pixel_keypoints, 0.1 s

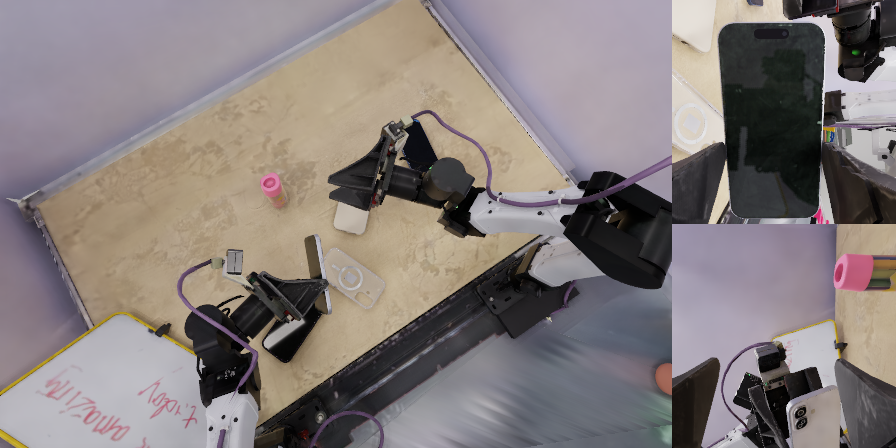R 1 -71 659, -96 -26 6, 1 20 98, 90. L -44 108 671, 66 -66 36, 37 -14 -92, 71. Camera 837, 0 -20 -98

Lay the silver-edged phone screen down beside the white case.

R564467500500426496501456504 L437632479480543460473546452
